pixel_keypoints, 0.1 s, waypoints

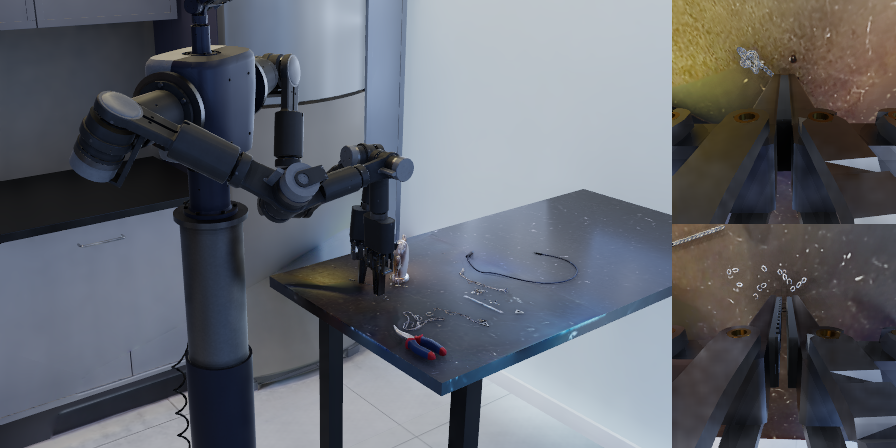R 108 162 2011, 2 93 37, 60 29 -75, 3. L 67 140 2115, -10 94 33, 99 6 13, 0. Camera 873, 0 -94 -34

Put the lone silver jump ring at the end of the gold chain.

R541530503540590508549595506 L530516500529579500522579500
